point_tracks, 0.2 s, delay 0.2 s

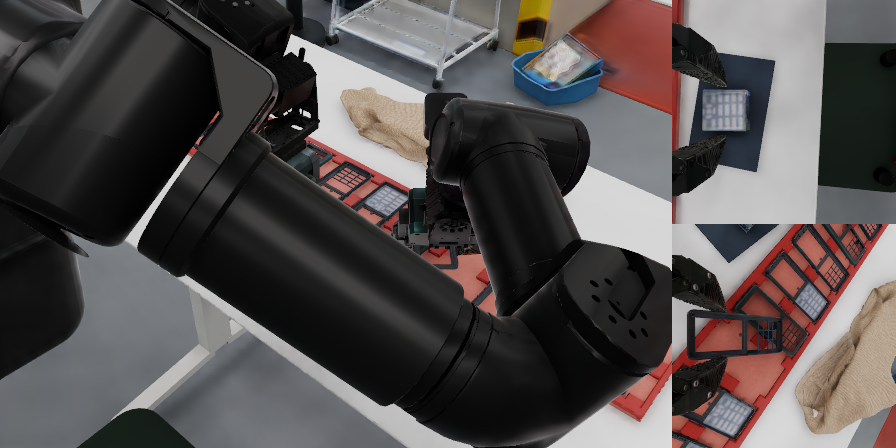R 130 37 1007, 6 32 95, 100 1 -6, 54. L -67 32 1060, 0 74 67, -78 -42 47, 59. Camera 763, 0 -74 -67
0: (442.1, 223.1, 0.894)
1: (407.1, 252.1, 1.010)
2: (463.9, 252.7, 1.005)
10: (283.0, 178.9, 0.980)
11: (265.9, 235.1, 1.078)
12: (309.0, 259.9, 1.041)

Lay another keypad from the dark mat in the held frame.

0: (456.0, 222.2, 0.890)
1: (409.7, 258.8, 0.996)
2: (453.3, 251.2, 1.007)
10: (282.9, 178.6, 0.980)
11: (265.7, 234.8, 1.079)
12: (309.2, 259.8, 1.041)
